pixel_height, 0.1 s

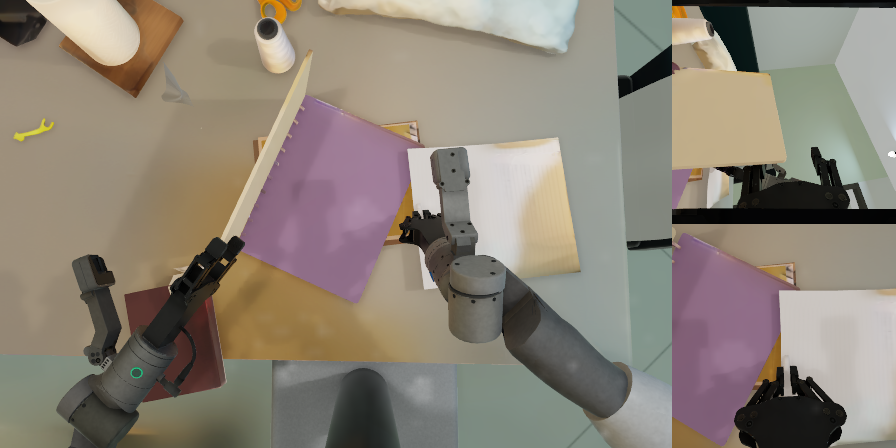R 88 814 87, -13 89 44, 99 10 10, 9. L -163 617 31, 61 -11 78, -7 -99 -9, 59. Camera 861, -5 99 9, 100 5 0

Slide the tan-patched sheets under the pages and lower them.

R401217052501489502491 L225248243500500500501
